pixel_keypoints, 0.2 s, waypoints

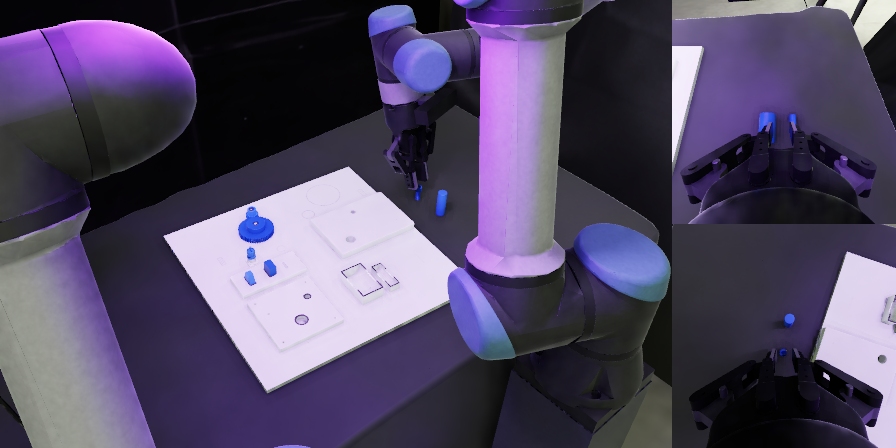R 146 -89 1301, 20 83 51, -62 51 -59, 25. L -399 132 1026, 25 93 27, -85 35 -40, 27. Camera 835, 0 -76 -65

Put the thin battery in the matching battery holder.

R570338500588418501572437499 L175536481187664481225642483
